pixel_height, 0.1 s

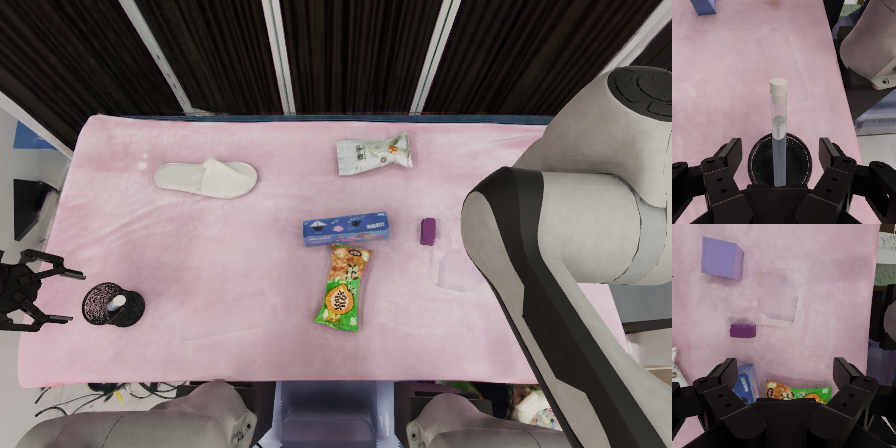R 247 557 190, 0 100 -1, -5 -1 -100, 85. L -503 676 107, 57 82 -4, -7 0 -100, 68. Camera 870, -1 94 35, 100 1 0

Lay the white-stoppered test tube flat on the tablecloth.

L071297194500500500499
